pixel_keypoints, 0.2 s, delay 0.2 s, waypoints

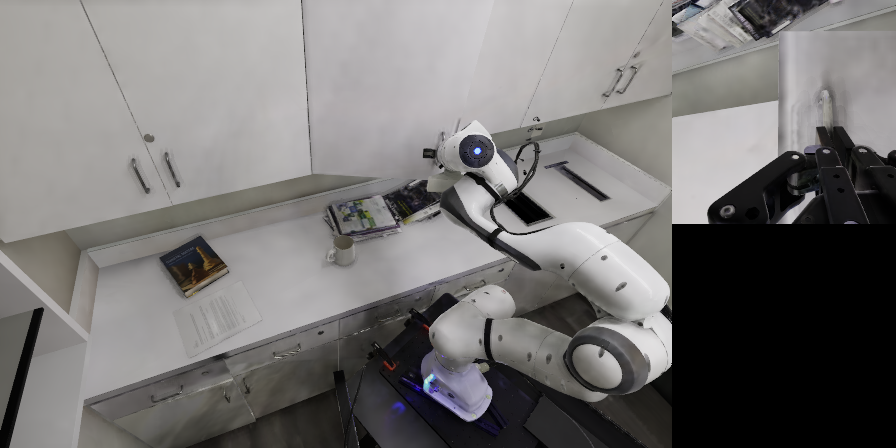R 317 -210 1038, 9 -17 98, -100 -6 8, 8. Camera 1185, 0 -71 -71

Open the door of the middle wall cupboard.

R609421429604421437597419437
